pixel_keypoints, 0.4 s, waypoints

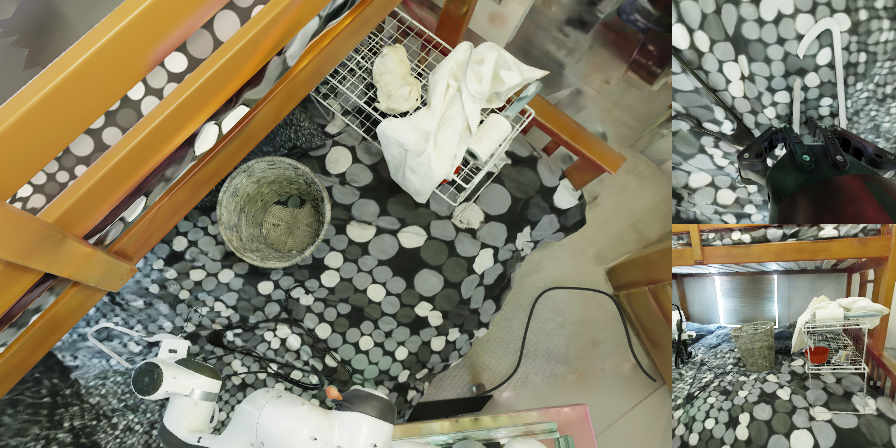R -395 412 1323, -2 28 96, -77 61 -19, 34. Camera 1411, 0 -25 -97

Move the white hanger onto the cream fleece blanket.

R342729497364716498346739496
